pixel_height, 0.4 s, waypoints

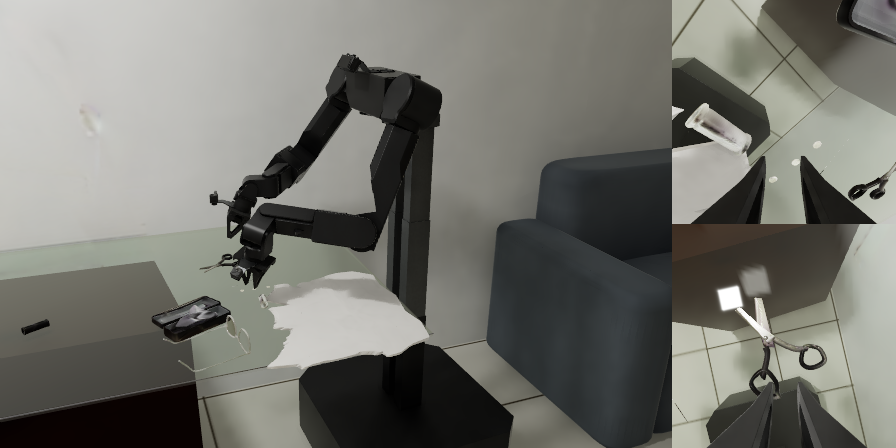R -336 704 1841, -42 91 -5, -12 0 99, 19. L -237 750 1576, -17 96 21, -90 -24 38, 27. Base. Camera 805, 0 34 94, 100 0 0

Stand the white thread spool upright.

R230234101500500500501 L261289055518453506501 B500500500
